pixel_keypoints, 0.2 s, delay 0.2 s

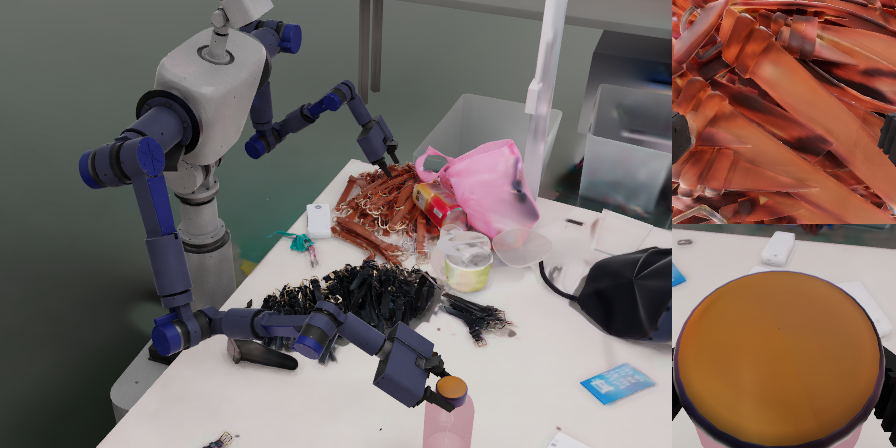R 217 323 1447, 82 56 12, -25 54 -80, 60. L 173 -177 2349, 50 79 34, -31 53 -79, 82. Camera 1301, 0 -83 -56

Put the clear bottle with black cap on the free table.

R560729516612760512607799519 L537368501551428501559404501
